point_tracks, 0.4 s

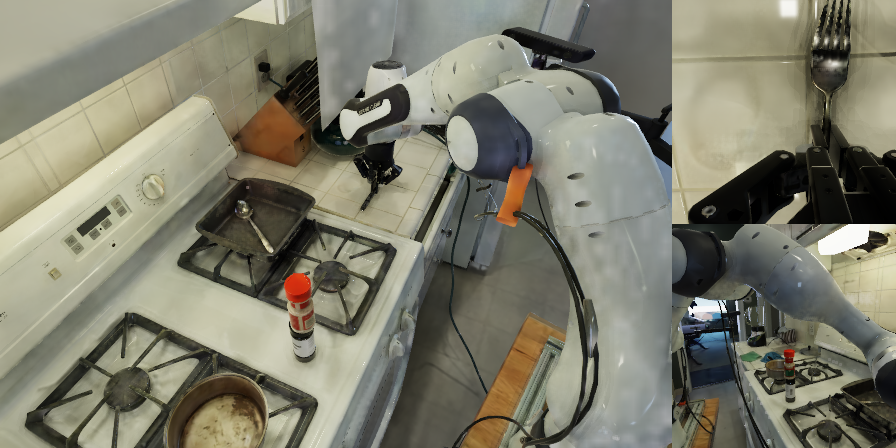R 107 -98 1162, -1 71 71, 89 33 -32, 10. Camera 777, 0 -71 -71
0: (379.1, 151.1, 1.077)
1: (370.6, 186.1, 1.167)
2: (380.7, 189.4, 1.157)

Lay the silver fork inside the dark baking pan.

0: (377.8, 123.5, 1.015)
1: (371.0, 163.4, 1.103)
2: (378.2, 165.7, 1.096)
